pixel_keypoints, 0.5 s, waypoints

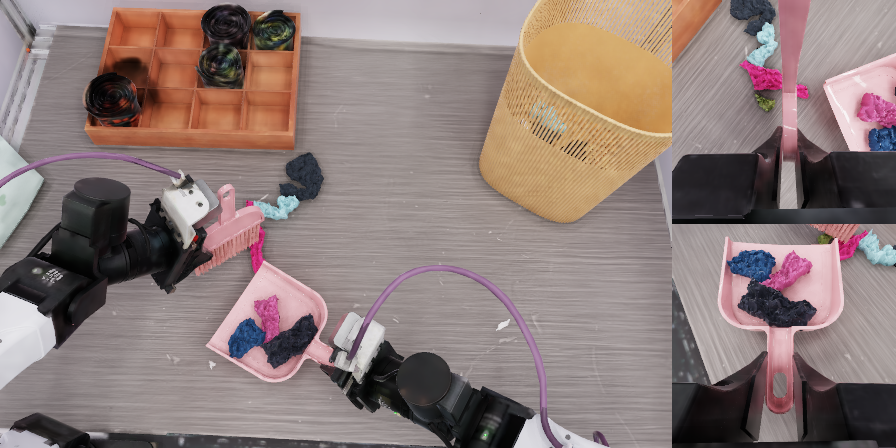R -6 180 770, -80 -28 54, 51 -79 34, 25. L -180 35 793, 62 -19 76, 61 73 -31, 10. Camera 863, 2 -40 -92

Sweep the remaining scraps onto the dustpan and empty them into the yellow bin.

R604743463527674487537658474 L276409600363425557362408555
